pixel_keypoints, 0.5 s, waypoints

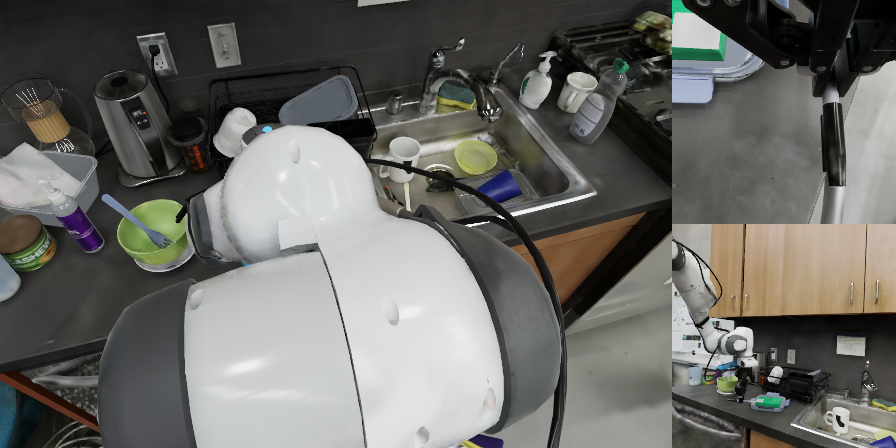R -97 85 861, -1 61 79, 63 62 -47, 11. Camera 927, 1 -61 -79

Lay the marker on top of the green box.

R449450516451505511457515517
